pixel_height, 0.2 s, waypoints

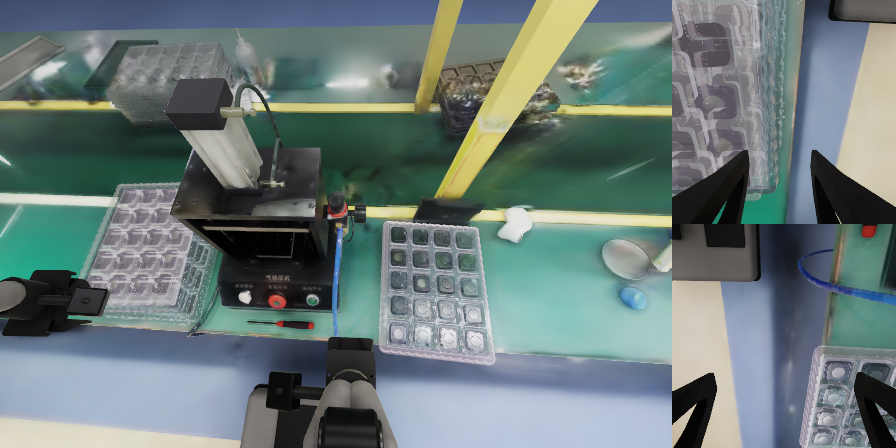R -4 499 -48, -1 100 1, 4 -1 100, 89. L -496 499 72, 0 100 0, -2 0 -100, 39. Camera 671, -5 90 43, 100 5 0

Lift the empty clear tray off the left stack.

L087303156499499500501
